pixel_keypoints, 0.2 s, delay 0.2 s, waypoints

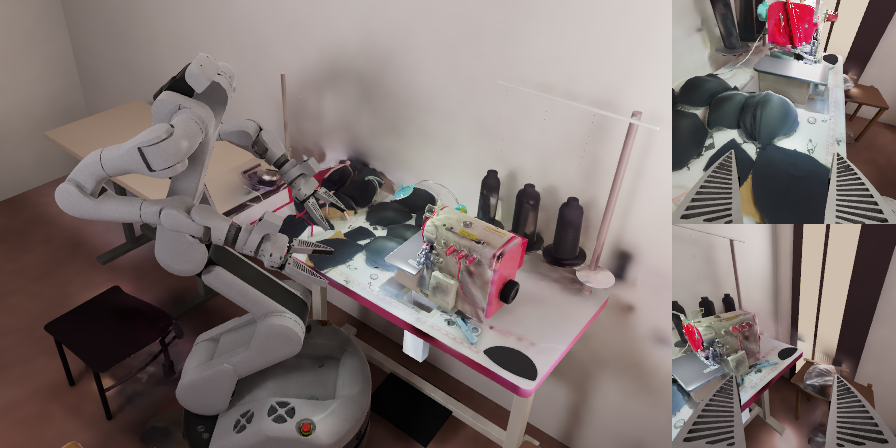R -24 110 1652, 94 34 11, -10 56 -82, 119. L -5 -18 2110, 68 73 6, -42 46 -78, 119. Camera 1299, 0 -83 -56

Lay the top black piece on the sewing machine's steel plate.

R447541500494541498488588502 L474467502486524506506496499
